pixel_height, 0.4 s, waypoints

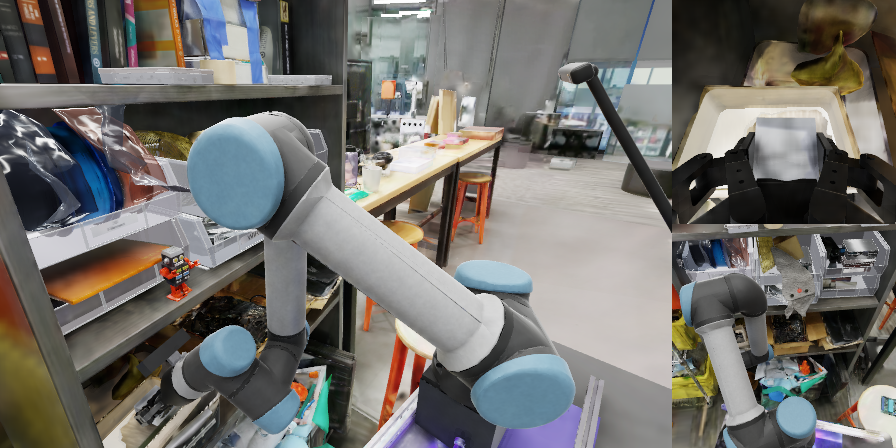R -358 584 494, -68 69 25, 35 0 94, 50. Camera 769, 0 38 93, 100 0 0

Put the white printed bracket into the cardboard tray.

R147404166500498500460
